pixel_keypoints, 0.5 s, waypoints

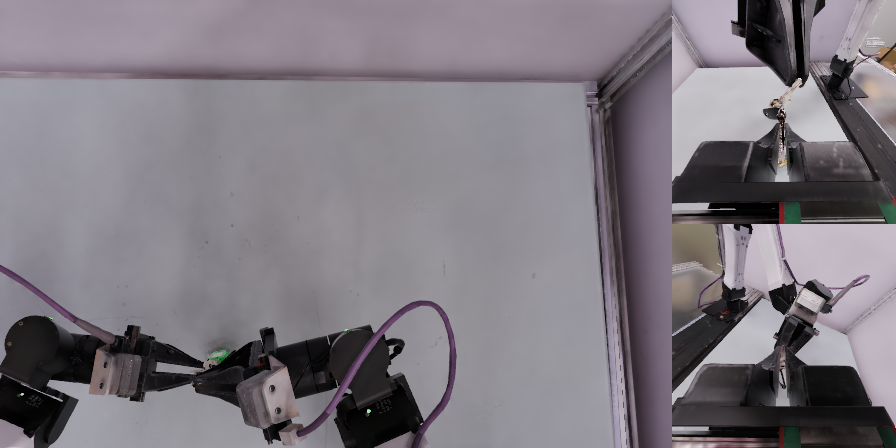R -146 177 731, -97 24 -5, -23 -97 -12, 7. L -159 185 817, 99 12 2, -11 96 -24, 7. Camera 1016, 0 -20 -98

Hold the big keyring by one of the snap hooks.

R481727499379777501375760489 L270702465369731489372706486
